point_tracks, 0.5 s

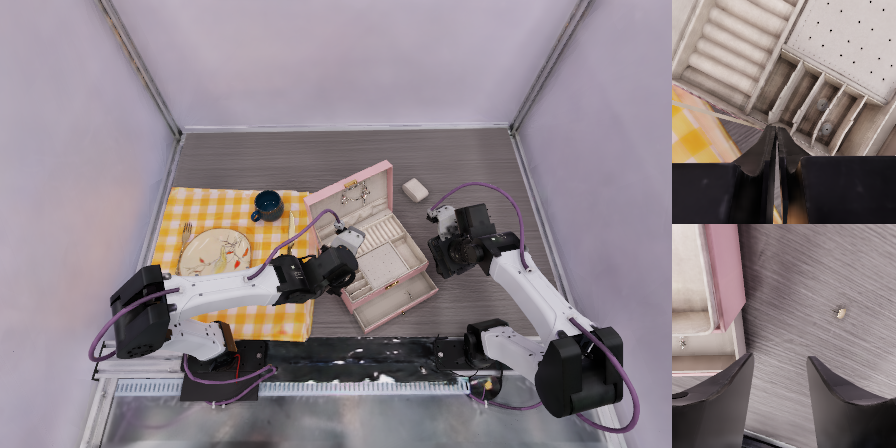R 280 104 936, -18 11 98, 89 -41 21, 41. L 7 123 901, 38 -14 92, 84 47 -27, 0. Camera 947, -1 -50 -87
0: (472.0, 265.2, 0.818)
1: (436.3, 270.3, 0.929)
2: (456.1, 259.8, 0.942)
10: (318.2, 289.0, 0.791)
11: (342.2, 276.4, 0.898)
12: (335.3, 272.2, 0.903)

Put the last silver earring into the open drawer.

0: (495.7, 216.7, 0.885)
1: (463.8, 234.5, 0.993)
2: (482.3, 225.3, 1.006)
10: (317.6, 290.0, 0.794)
11: (341.4, 278.2, 0.902)
12: (334.5, 274.0, 0.907)
